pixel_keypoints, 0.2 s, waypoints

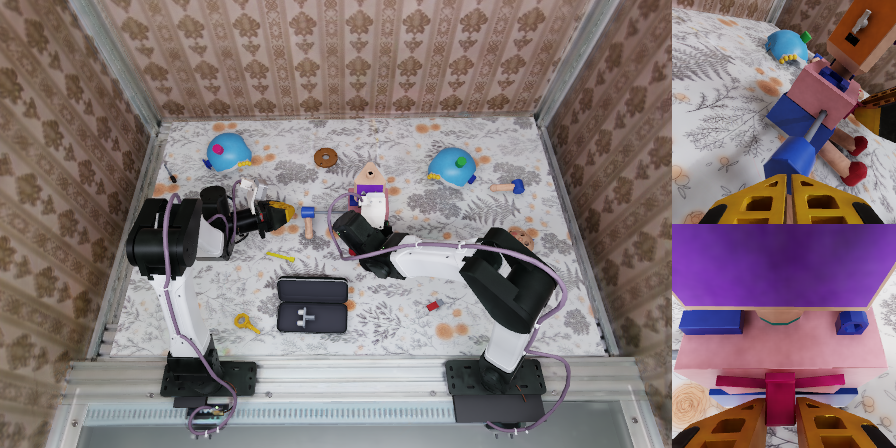R 78 -1 1007, 2 -38 92, 100 0 -2, 14. L -114 -33 1031, 93 -24 28, 36 42 -84, 0. Camera 958, -3 -49 -87

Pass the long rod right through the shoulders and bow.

R535531500528499500536499500 L408500522456487515455482515
